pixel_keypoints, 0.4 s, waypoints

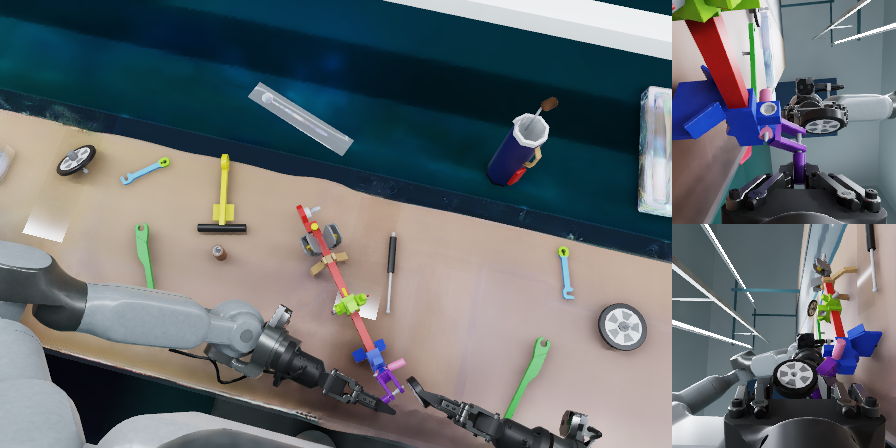R 136 264 893, -90 -42 11, 0 25 97, 51. L 85 295 916, 91 40 -13, -3 -24 -97, 12. Camera 1060, 0 -29 -96

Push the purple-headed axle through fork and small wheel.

R659808500590757506584755494 L484730500553780507551779495
